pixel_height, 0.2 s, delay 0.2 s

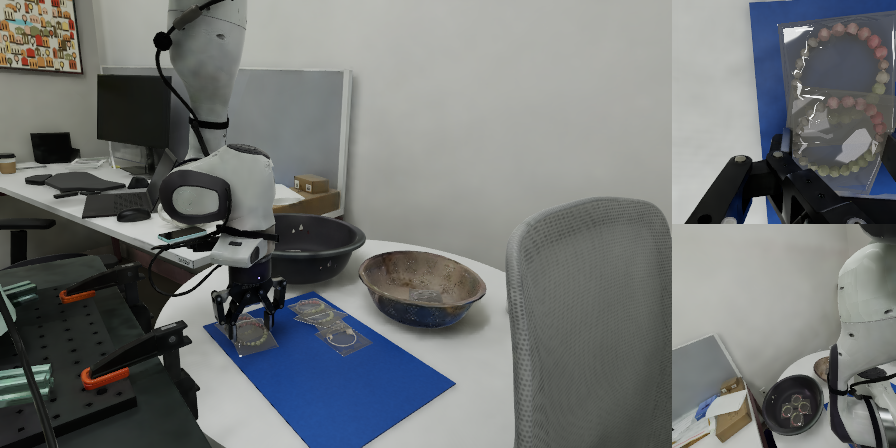R -138 429 665, 0 100 1, 82 0 57, 66. Camera 447, 2 30 95, 100 -5 0

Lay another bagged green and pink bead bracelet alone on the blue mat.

R257323041500499500460
